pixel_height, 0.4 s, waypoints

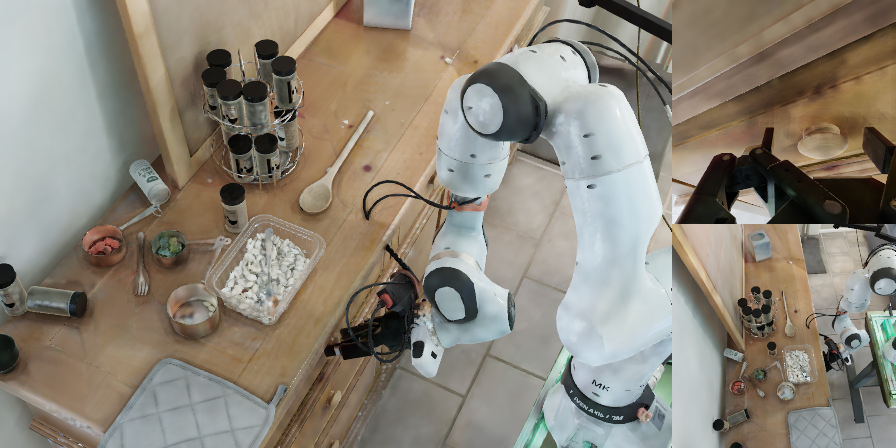R -3 1343 839, -88 46 12, 38 52 77, 78. Camera 1462, 0 77 64, 100 0 0

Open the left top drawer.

R334351096497500496460
